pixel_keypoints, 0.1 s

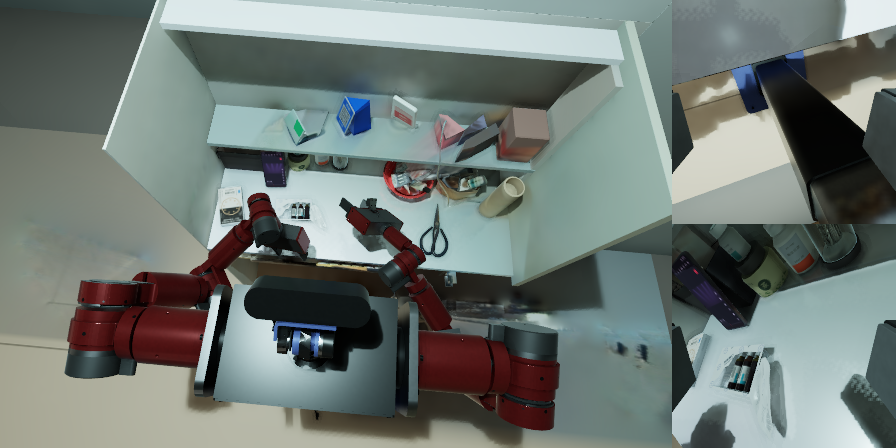R 57 -61 1158, -56 -52 65, 75 2 66, 78. L -138 89 1156, 20 52 83, 93 16 -32, 78. Camera 1184, 2 -36 -93

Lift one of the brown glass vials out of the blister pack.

R543500500507469500529472500 L447491521470514534444510522
